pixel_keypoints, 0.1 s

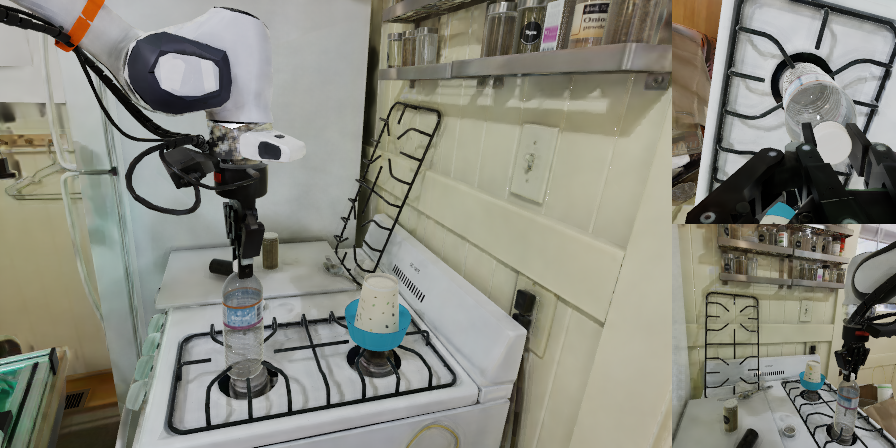R -144 65 598, -6 95 31, -47 -30 83, 27. Camera 478, 4 -94 -33

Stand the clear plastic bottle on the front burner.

R404458499409573521405565483
